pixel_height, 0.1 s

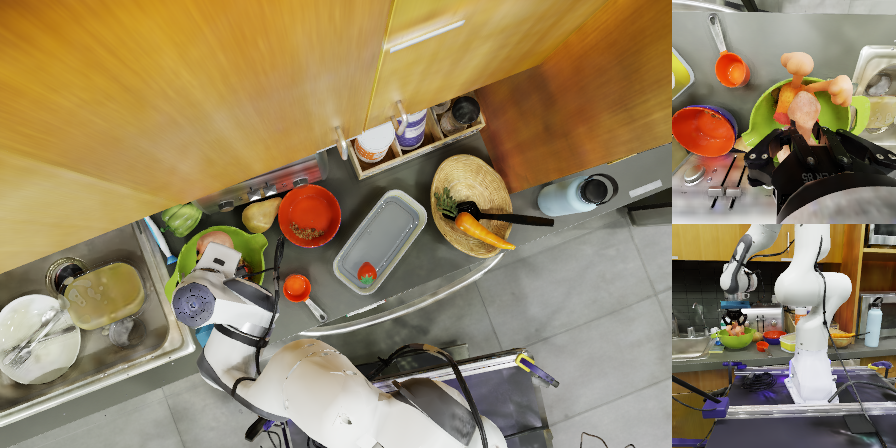R -247 1347 -55, -5 99 11, -93 -1 -37, 32. Camera 1446, 0 100 4, 100 0 0

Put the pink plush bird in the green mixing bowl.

R220275090502501499469
